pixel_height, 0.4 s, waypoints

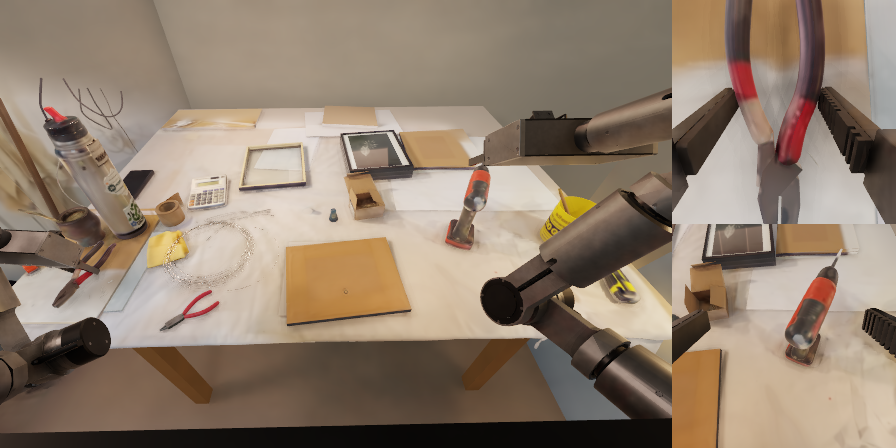R 287 273 441, -1 65 76, 100 0 2, 92. L -581 527 406, 3 94 35, 100 0 -7, 48. Base. Head 0 45. Camera 573, -1 69 72, 100 1 0

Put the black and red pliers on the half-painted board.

R502161300 L067275046500490500458 B500500501 E500499
